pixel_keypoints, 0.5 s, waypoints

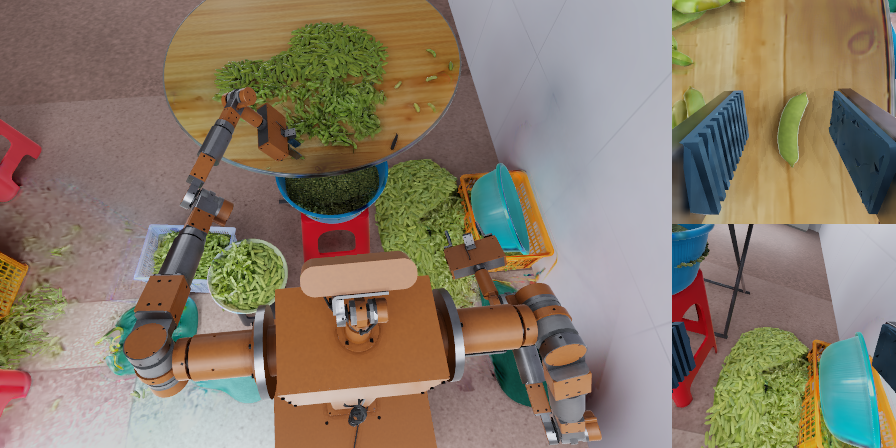R 404 23 1285, -7 -66 75, 94 -30 -18, 88. L -131 -246 1327, 56 32 76, 12 88 -46, 40. Camera 1105, -2 -46 -89

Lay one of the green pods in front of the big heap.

R639552501 L439368515463404516462387513
